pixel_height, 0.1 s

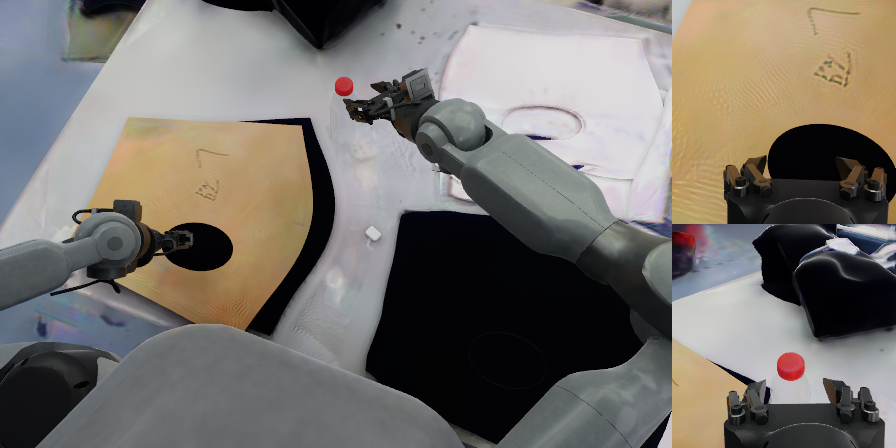R 48 771 552, -42 62 66, 84 0 54, 67. L -364 957 307, -1 93 36, 100 2 -1, 79. Camera 1021, 0 94 33, 100 0 0

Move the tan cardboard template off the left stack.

R361092254501500500501 L172234079501500500501
